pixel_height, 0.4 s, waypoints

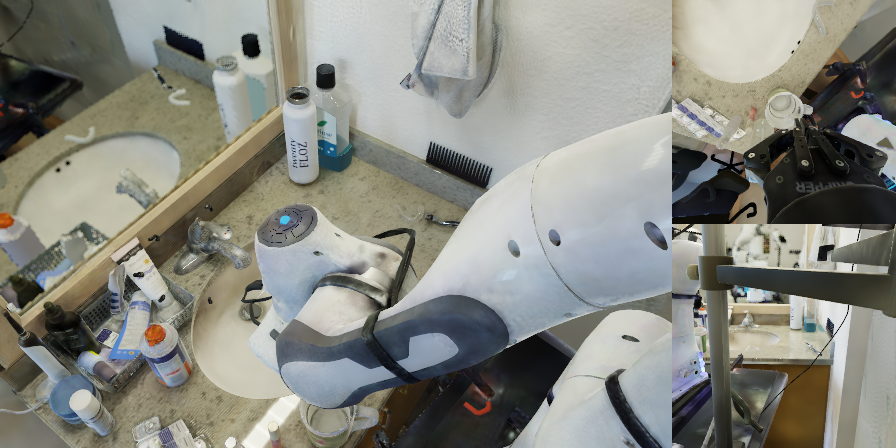R -1 766 322, 15 98 -10, 99 -15 2, 7. Camera 942, 0 77 64, 100 0 0

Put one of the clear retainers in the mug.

R336391137500500500493
